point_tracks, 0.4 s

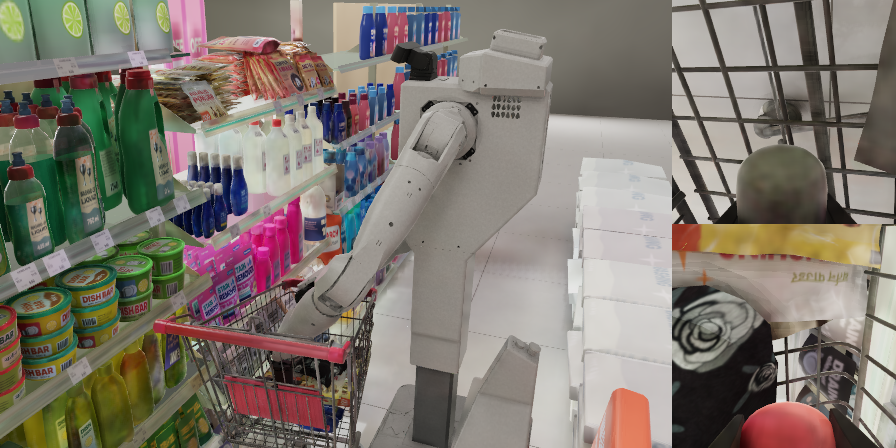R -141 410 1923, -26 89 38, -92 -35 20, 33. L -148 558 1724, 4 99 11, 43 -12 90, 30. Camera 301, 0 -94 -34
0: (301.3, 319.4, 1.878)
1: (300.0, 353.3, 1.918)
2: (285.2, 346.9, 1.929)
10: (283.4, 375.6, 1.710)
11: (289.6, 411.9, 1.746)
12: (281.0, 418.9, 1.701)

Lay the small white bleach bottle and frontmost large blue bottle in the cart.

0: (300.7, 322.6, 1.875)
1: (294.7, 353.6, 1.922)
2: (289.1, 351.1, 1.926)
10: (281.2, 377.4, 1.712)
11: (285.3, 415.7, 1.733)
12: (281.8, 418.5, 1.715)
